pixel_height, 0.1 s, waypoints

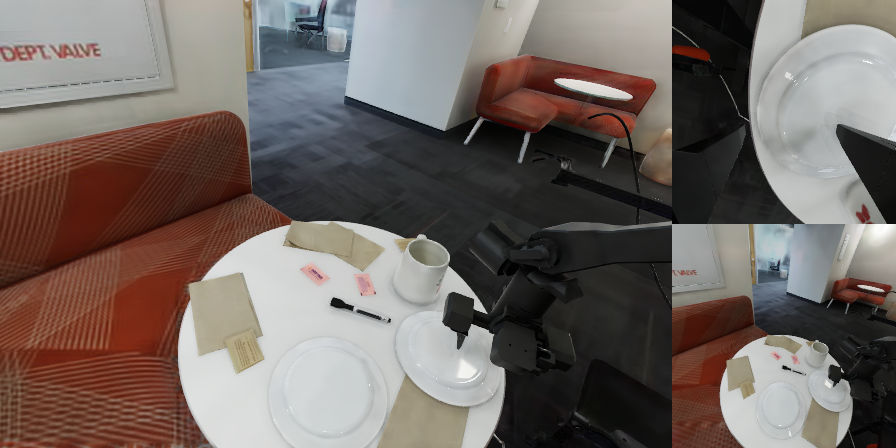R 313 478 314, -1 100 1, -93 -1 37, 86. Camera 522, 7 60 80, 99 -11 0

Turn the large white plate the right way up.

R484356034500500500500
